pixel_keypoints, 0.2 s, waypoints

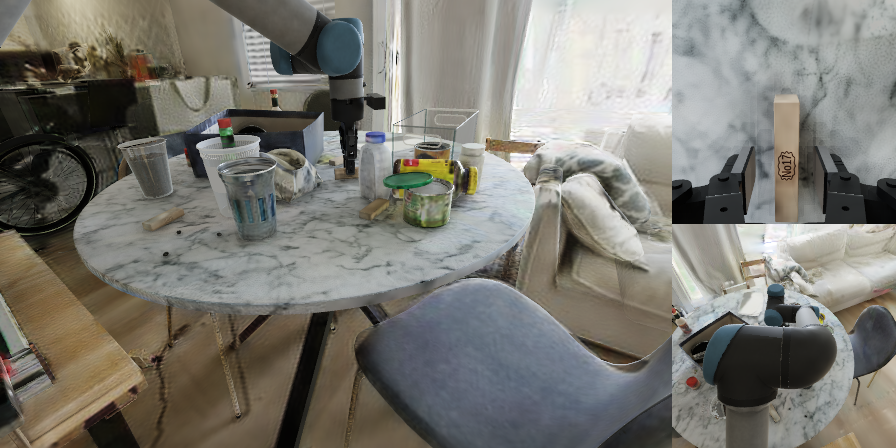R 32 -145 801, 5 89 46, 10 45 -89, 34. Camera 273, -5 -89 -46

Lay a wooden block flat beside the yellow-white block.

R511339501511409504514421496
